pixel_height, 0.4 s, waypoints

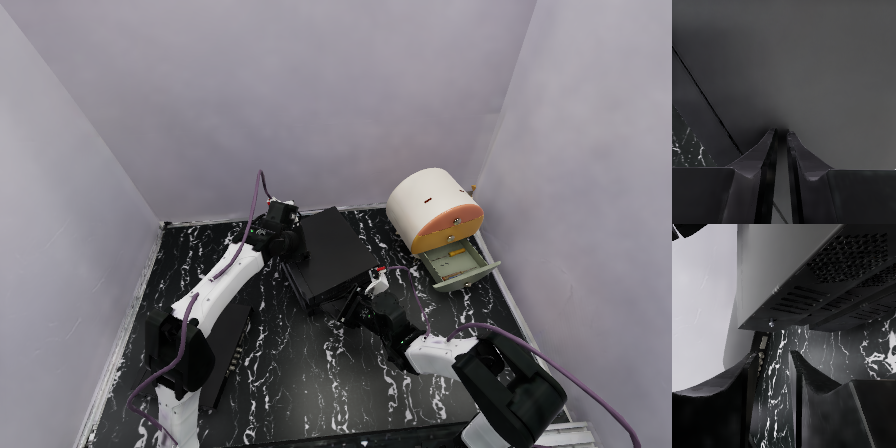R -39 754 374, -71 25 66, 47 86 18, 24. L -108 720 513, 24 77 59, 94 -33 6, 9. Camera 873, -2 76 65, 100 3 0

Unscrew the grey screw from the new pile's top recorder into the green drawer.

R328300120501502500500 L305257146497500501499
